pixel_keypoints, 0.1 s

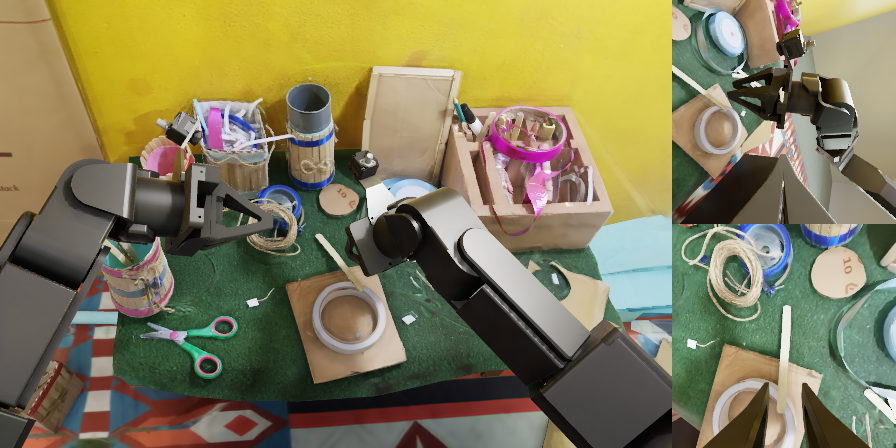R 31 32 766, -42 21 89, 82 -33 46, 24. L -79 -3 619, 88 12 45, 47 -30 -83, 0. Camera 738, 6 -54 -84

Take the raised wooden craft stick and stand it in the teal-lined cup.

R564515518504551515534531517 L311466476433487474426495476
